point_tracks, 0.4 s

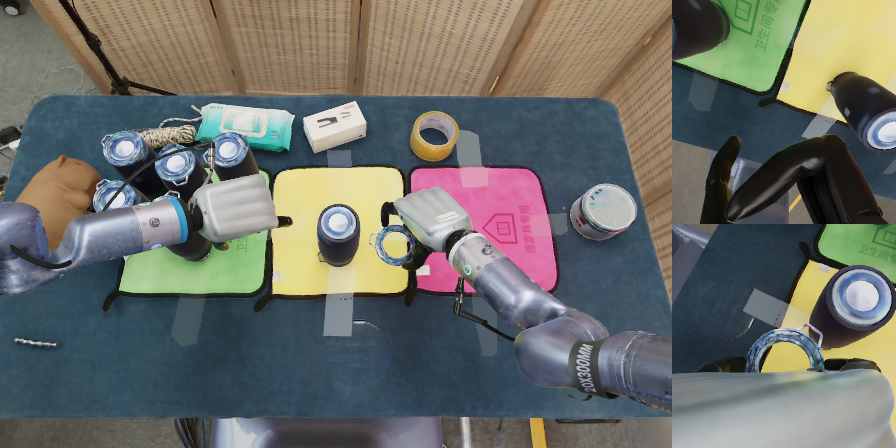R 101 32 707, -42 50 75, -40 -85 34, 68, tips -10 88 128, -20 143 143, -27 81 91, -40 84 74, -56 80 64. L -130 13 683, 8 53 85, 93 -35 13, 86, tips 21 76 136, 33 148 144, 34 79 85, 49 83 74, 61 81 59. Camera 865, 0 -35 -94
0: (442.5, 203.9, 0.616)
1: (410.2, 267.2, 0.692)
2: (386.0, 220.6, 0.722)
3: (-0.010, 0.088, 0.128)
4: (-0.020, 0.143, 0.143)
5: (-0.027, 0.081, 0.091)
6: (-0.040, 0.084, 0.074)
7: (-0.056, 0.080, 0.064)
10: (232.5, 186.7, 0.582)
11: (285.4, 220.5, 0.690)
12: (221.5, 244.0, 0.676)
13: (0.021, 0.076, 0.136)
14: (0.033, 0.148, 0.144)
15: (0.034, 0.079, 0.085)
16: (0.049, 0.083, 0.074)
17: (0.061, 0.081, 0.059)

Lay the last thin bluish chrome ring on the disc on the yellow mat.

0: (441.4, 195.4, 0.610)
1: (405.6, 255.2, 0.689)
2: (386.6, 214.8, 0.715)
3: (-0.010, 0.087, 0.129)
10: (232.6, 186.7, 0.582)
11: (287.5, 219.8, 0.691)
12: (219.3, 244.9, 0.676)
